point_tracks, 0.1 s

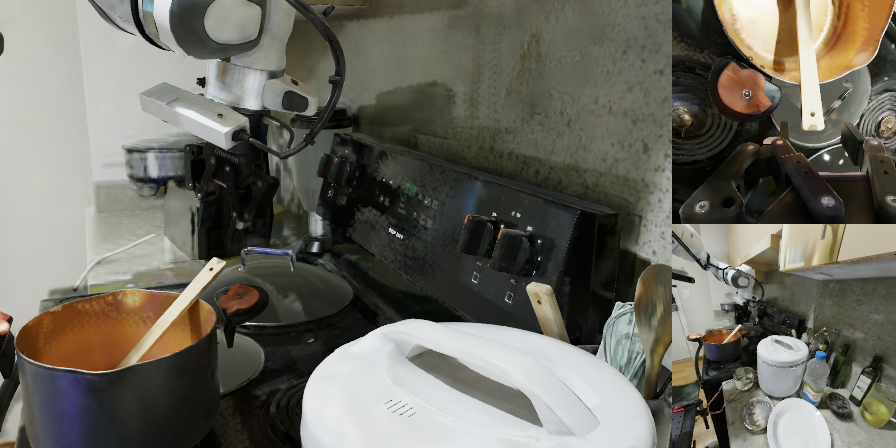R -148 6 833, -22 90 39, -79 -39 47, 50. Camera 494, 0 -97 -25
0: (234.7, 139.4, 0.787)
1: (239.9, 239.5, 0.816)
2: (201.0, 217.8, 0.849)

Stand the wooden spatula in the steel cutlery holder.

0: (238.3, 135.3, 0.799)
1: (243.4, 234.4, 0.827)
2: (203.9, 214.2, 0.859)
